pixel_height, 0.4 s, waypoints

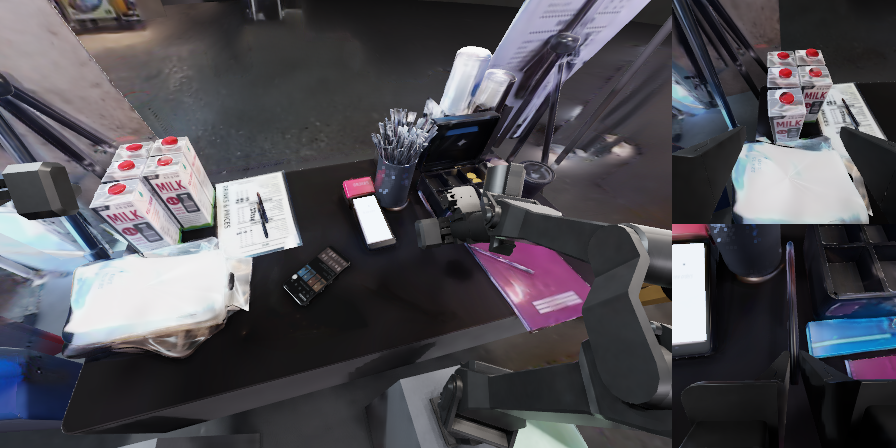R 258 469 370, -8 80 59, 99 -2 17, 7. L -416 239 252, -15 62 77, 98 1 19, 86. Camera 535, 0 77 64, 100 0 0

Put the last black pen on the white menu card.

R439261089499494504494 L037195296
